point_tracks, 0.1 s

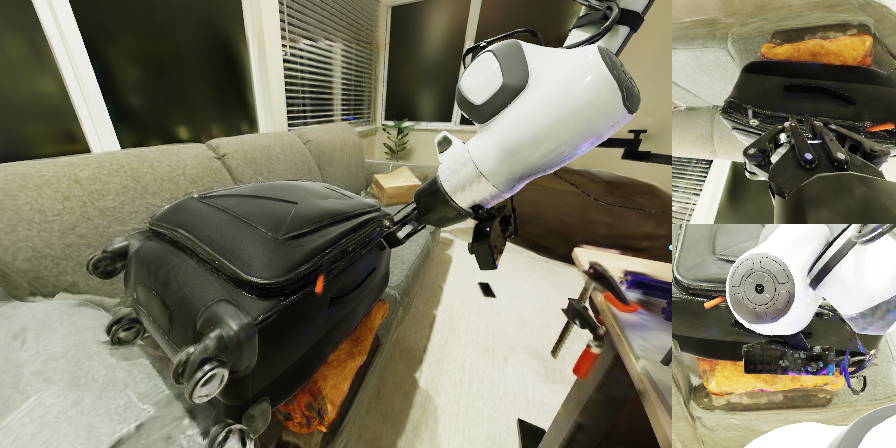R 93 32 483, -48 48 74, -62 41 -67, 21. Camera 579, -2 -91 -42
0: (433.9, 207.5, 0.395)
1: (390.7, 236.1, 0.497)
2: (379.9, 246.0, 0.469)

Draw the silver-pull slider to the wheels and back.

0: (441.2, 194.9, 0.438)
1: (404.0, 225.9, 0.544)
2: (390.3, 237.8, 0.502)
